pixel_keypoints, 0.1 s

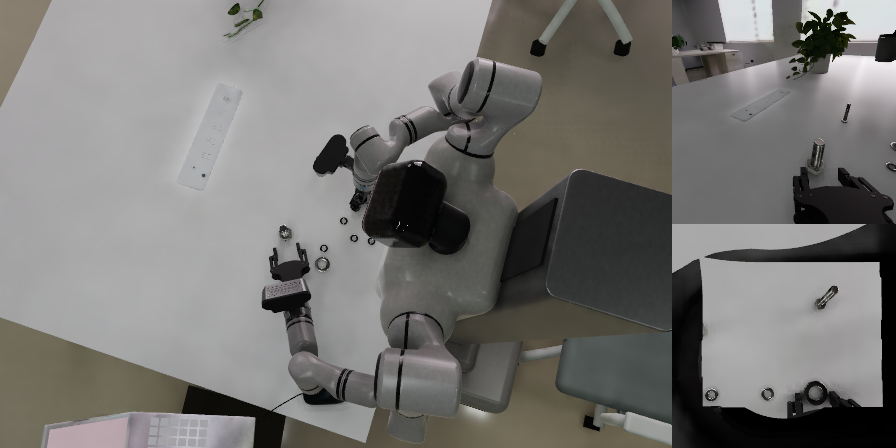R 66 -64 1324, 0 25 97, 55 -81 20, 44. L -115 66 1257, -18 -71 68, 98 -21 5, 48. Camera 1288, 0 -24 -97

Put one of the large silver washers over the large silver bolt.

R529437502519474502532446501 L458601500
